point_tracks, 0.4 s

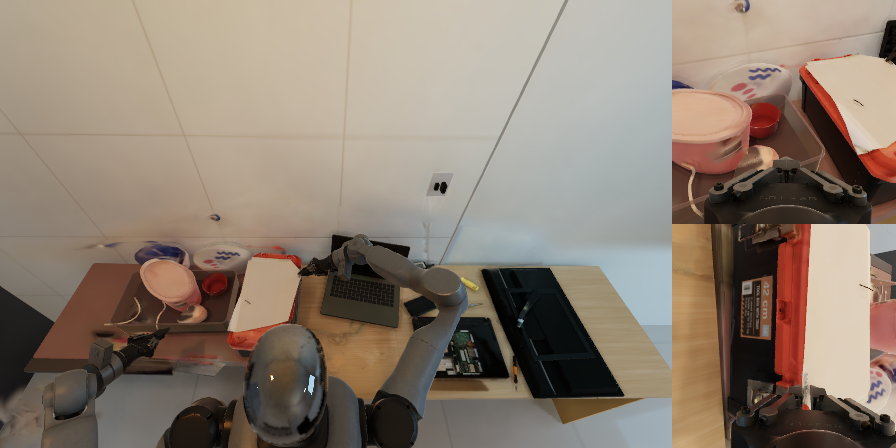R -143 203 1253, -79 36 49, -60 -57 -56, 9. L -551 346 1013, 27 -18 95, 93 29 -21, 0. Camera 1269, 3 -67 -74
0: (323.7, 265.4, 1.194)
1: (303.2, 275.8, 1.261)
2: (298.4, 272.3, 1.244)
10: (135.6, 350.1, 0.900)
11: (170.4, 330.7, 1.011)
12: (165.5, 328.4, 1.016)

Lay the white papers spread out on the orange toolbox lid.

0: (323.7, 265.4, 1.194)
1: (305.0, 277.0, 1.267)
2: (296.6, 271.0, 1.238)
10: (135.6, 350.1, 0.900)
11: (170.5, 330.7, 1.011)
12: (165.5, 328.4, 1.016)
